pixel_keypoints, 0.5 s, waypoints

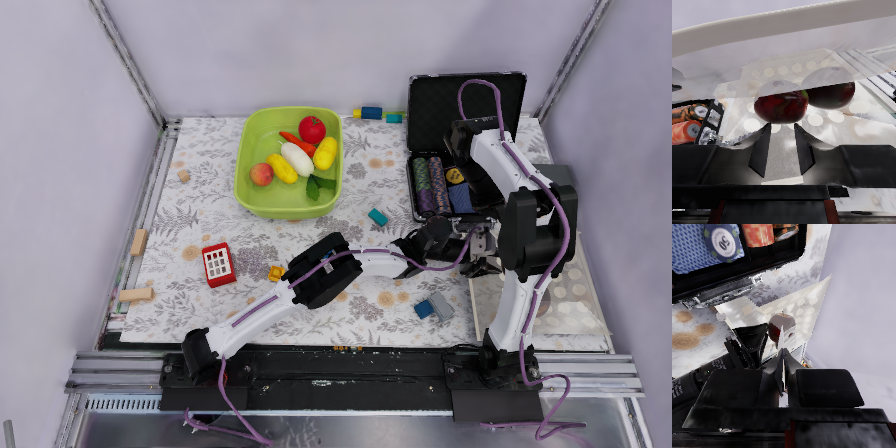R 373 -17 937, 59 46 67, 81 -27 -53, 2. L 386 92 992, 99 14 -3, -14 91 -40, 39. Camera 950, -2 -51 -86

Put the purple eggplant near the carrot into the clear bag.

R645449500660490498667488502 L617552500667579500666539501
